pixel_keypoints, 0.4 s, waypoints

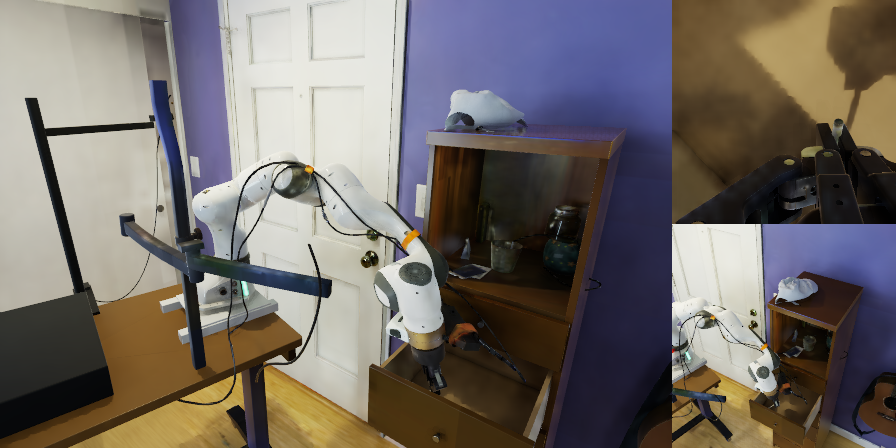R 241 404 946, 22 89 41, 15 38 -91, 5. Camera 77, 0 -95 -31

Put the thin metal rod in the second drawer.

R598717513599761522605782504
